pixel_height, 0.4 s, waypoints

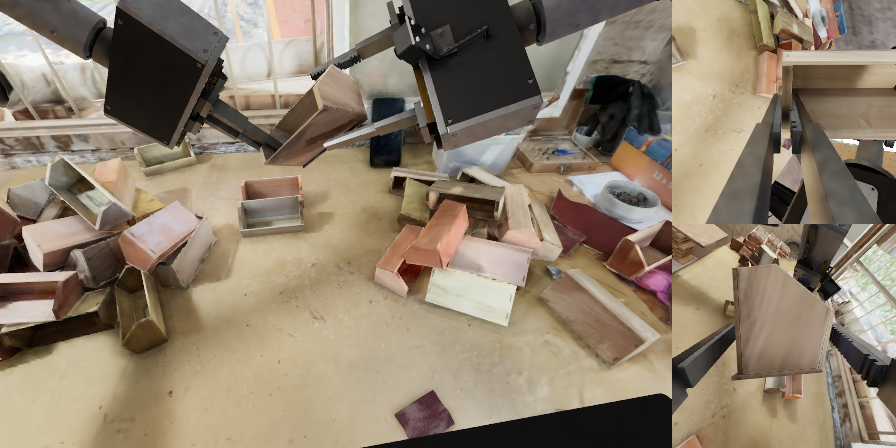R -7 137 331, -91 41 8, -19 -57 80, 76. L -78 198 351, 77 63 6, 61 -71 -35, 6. Base. Head -9 43. Camera 446, 0 68 73, 100 1 0

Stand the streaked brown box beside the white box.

R364091325500500500499 L274149248500500500494 B500500500 E500500
